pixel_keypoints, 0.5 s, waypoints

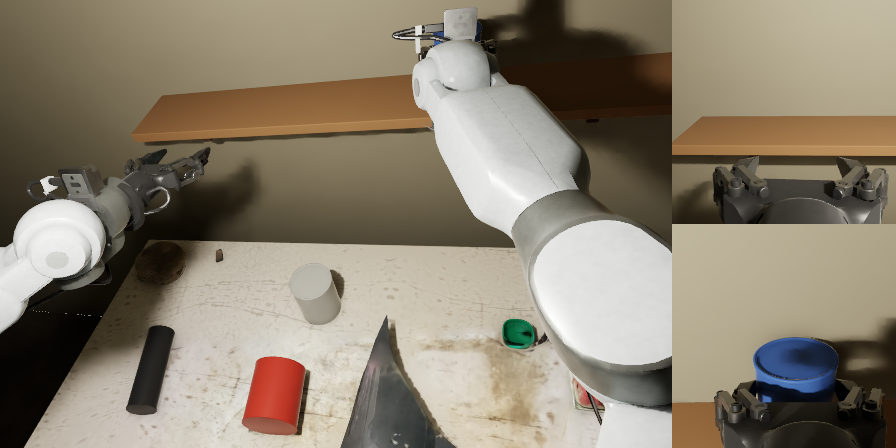R 222 -322 789, 23 -48 85, 97 1 -26, 84. L -264 -129 755, 23 -55 80, 96 1 -27, 89. Camera 894, -20 -66 -72

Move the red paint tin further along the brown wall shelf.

R621267517603255509638249522 L312439500379389499324393501
